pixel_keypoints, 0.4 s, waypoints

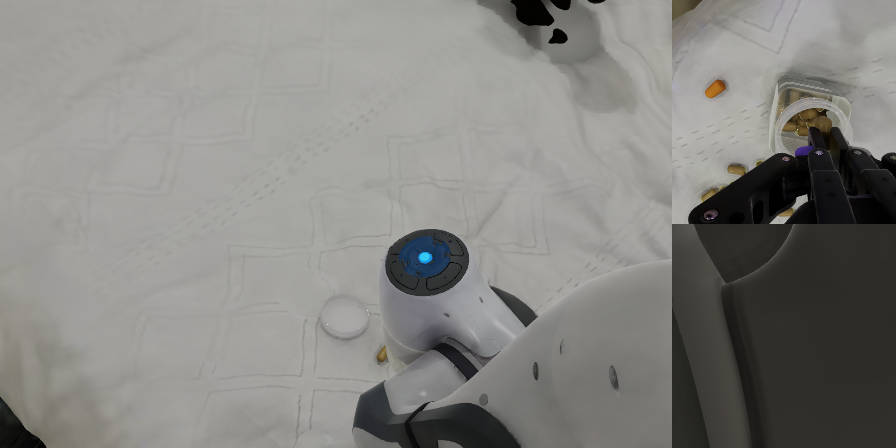R 114 211 948, 12 53 84, -94 34 -8, 9. Camera 1011, 0 -61 -79

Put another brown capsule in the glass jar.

R595705503606757503590765505
